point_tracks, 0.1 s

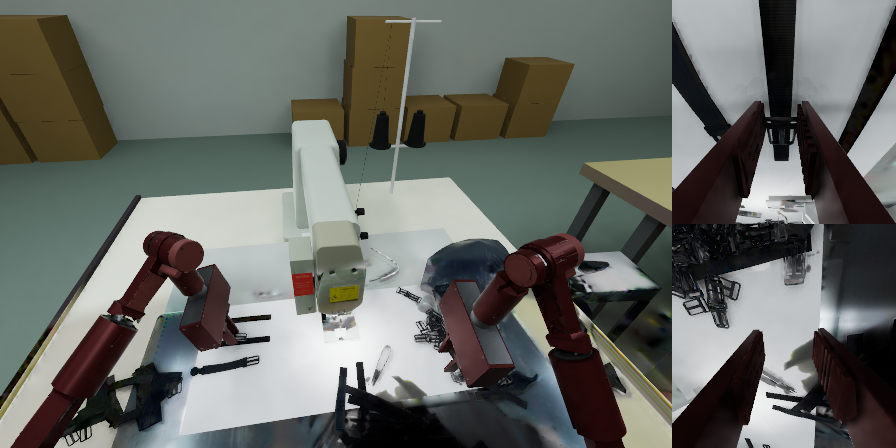R 227 272 647, -11 71 70, 8 70 -71, 31. L -245 262 754, 24 76 61, -13 -59 79, 19. Base. Camera 689, 1 -81 -59
0: (472.3, 329.9, 0.563)
1: (444.1, 346.0, 0.665)
2: (452.3, 371.3, 0.629)
10: (207.4, 304.5, 0.681)
11: (233.0, 328.2, 0.769)
12: (230.9, 342.8, 0.738)
base: (0.000, 0.000, 0.000)

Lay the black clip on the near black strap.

0: (492.2, 324.7, 0.584)
1: (465.9, 343.6, 0.683)
2: (472.3, 367.5, 0.645)
10: (207.9, 306.7, 0.684)
11: (233.1, 332.3, 0.768)
12: (231.7, 342.2, 0.746)
